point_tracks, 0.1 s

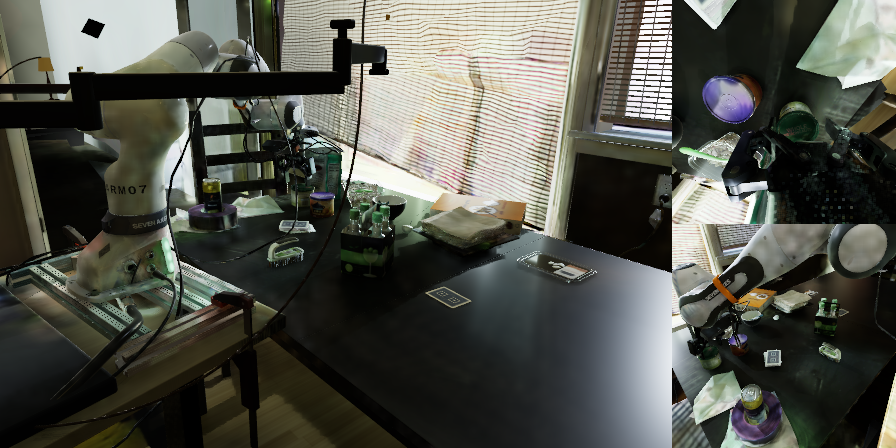R -138 -143 1786, 6 91 41, -85 -17 49, 88. Camera 545, 1 -94 -33
0: (294.4, 151.9, 1.737)
1: (309.9, 186.2, 1.760)
2: (285.5, 182.3, 1.813)

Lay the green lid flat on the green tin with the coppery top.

0: (290.7, 138.5, 1.699)
1: (306.6, 173.8, 1.723)
2: (281.7, 170.0, 1.776)
